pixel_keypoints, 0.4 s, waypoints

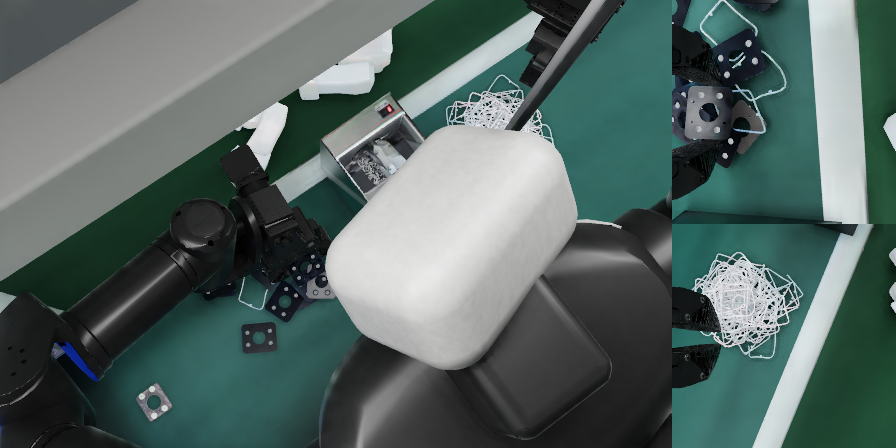R 303 -229 1094, 0 23 97, 53 -82 19, 11. L -51 62 1124, 14 29 95, 86 -51 3, 53. Camera 1128, 0 -23 -97

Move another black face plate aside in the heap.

R718223500691289501698270500 L453527491484543492451573492
